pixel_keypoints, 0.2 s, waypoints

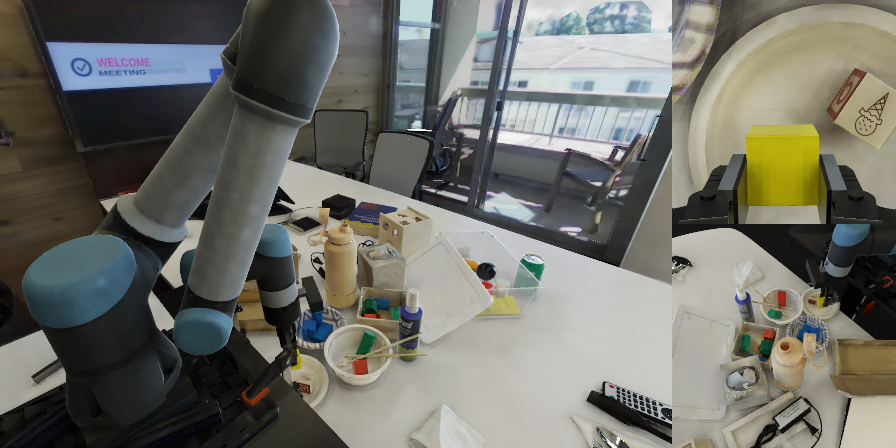R -101 284 721, 7 90 43, 28 39 -87, 27. Camera 645, -2 -90 -44

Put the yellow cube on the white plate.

R448638511454692504456710517
